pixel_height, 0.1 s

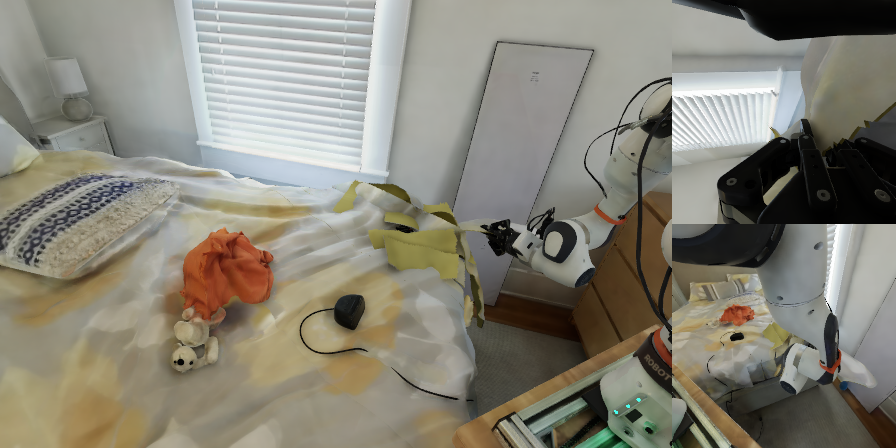R 537 672 995, -40 18 90, 7 98 -17, 12. Camera 712, 2 56 83, 100 -4 0

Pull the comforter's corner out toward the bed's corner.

R483227061503501500488
